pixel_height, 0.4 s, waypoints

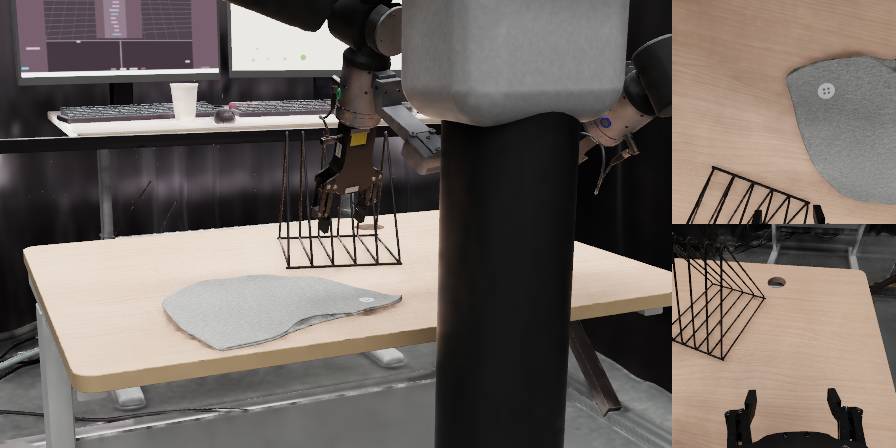R 259 186 1213, -43 56 71, 86 1 51, 70. L 8 234 1172, -14 94 32, -81 8 -58, 52. Camera 320, 0 20 98, 100 0 0

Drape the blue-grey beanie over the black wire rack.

L342241061471472482500
